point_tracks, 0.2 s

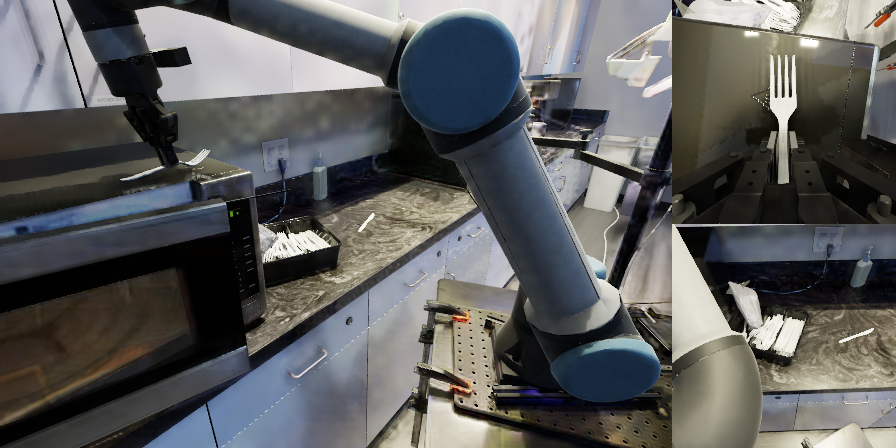R -294 -119 589, 13 82 55, 81 24 -54, 9. Camera 508, -1 -91 -41
0: (135.3, 82.7, 0.523)
1: (162.4, 154.4, 0.597)
2: (171.3, 156.5, 0.581)

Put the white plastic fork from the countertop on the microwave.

0: (134.7, 85.2, 0.524)
1: (163.1, 156.8, 0.596)
2: (169.3, 158.3, 0.585)
